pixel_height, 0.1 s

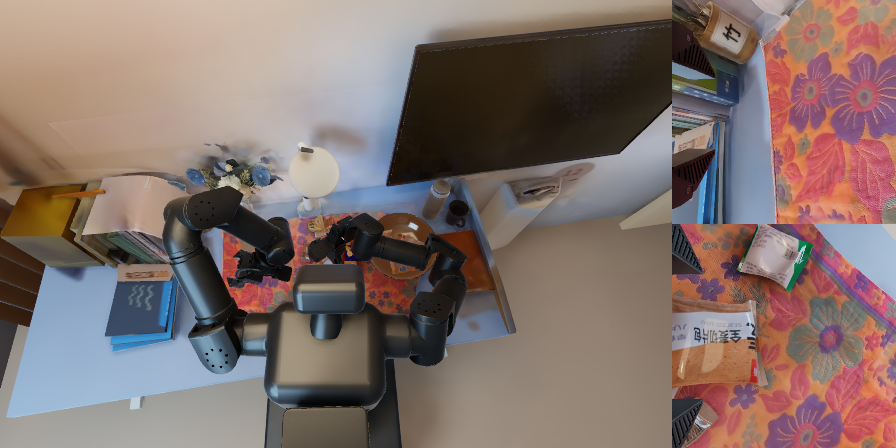R -64 1224 460, -29 92 -26, -69 -2 73, 106. L -354 1104 423, -63 71 31, -22 23 -95, 67. Camera 1282, -1 88 47, 100 1 0

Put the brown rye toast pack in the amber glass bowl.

R318273054499499499499 L234268177500500500502
